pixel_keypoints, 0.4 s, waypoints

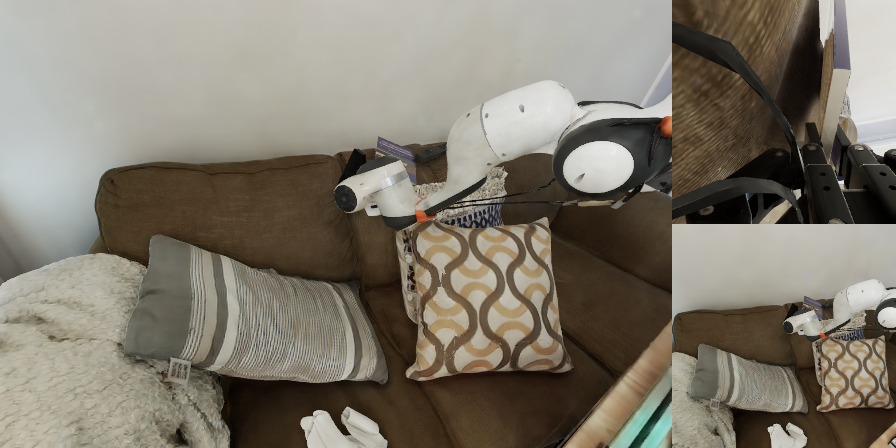R 189 -165 1003, 49 -31 81, 39 -76 -52, 13. Camera 947, 5 -82 -57

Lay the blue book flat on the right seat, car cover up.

R543429481555423480558415487
